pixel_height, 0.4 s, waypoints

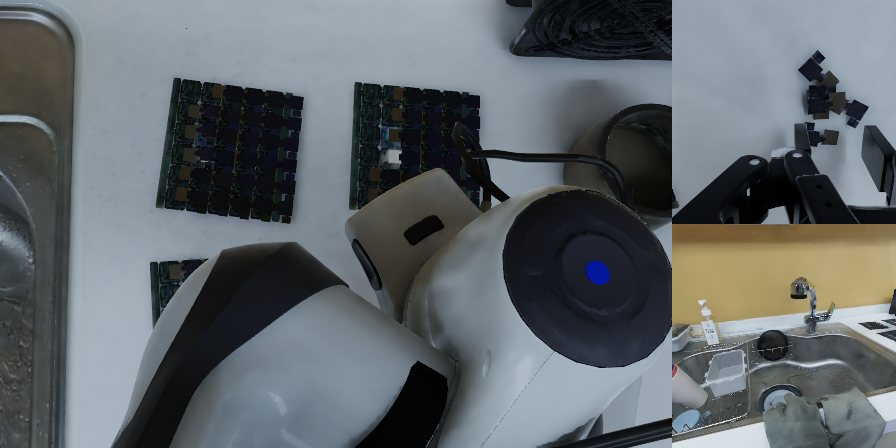R 136 664 59, 1 100 0, -25 0 -97, 36. Camera 699, 12 97 23, 99 -12 0

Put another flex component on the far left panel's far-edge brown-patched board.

R426365024500482501501
